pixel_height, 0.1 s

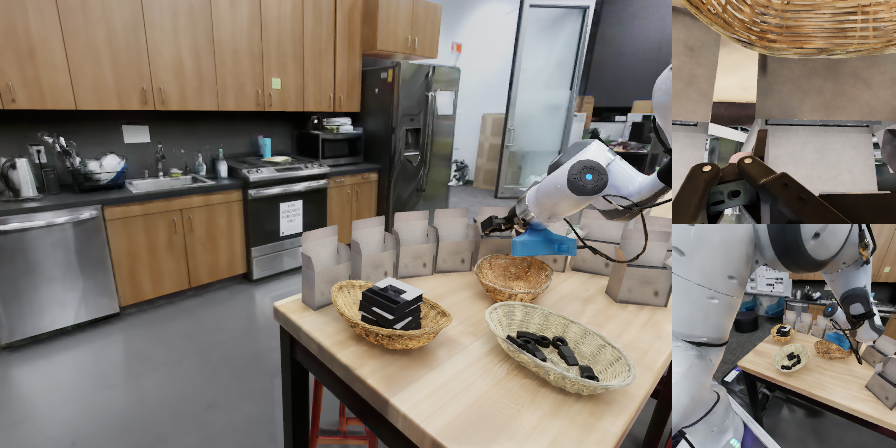R 442 318 924, -2 59 80, -100 1 -3, 81. Camera 423, 0 31 95, 100 -1 0

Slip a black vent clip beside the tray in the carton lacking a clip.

R501233106500500501501
